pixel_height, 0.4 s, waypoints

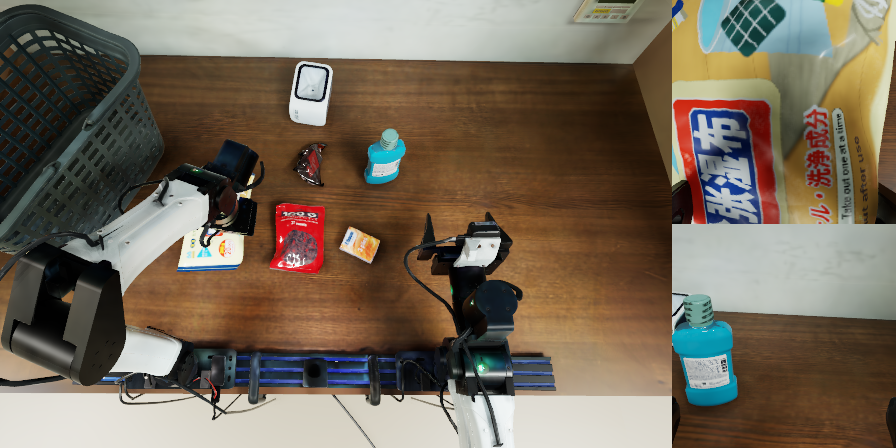R 221 660 269, 0 9 100, 100 -4 0, 96. L -212 770 311, -20 95 23, 97 22 -5, 77. Camera 843, 1 93 37, 100 -1 0

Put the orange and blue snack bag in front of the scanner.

R458220182500500500500 L228222056505497500495
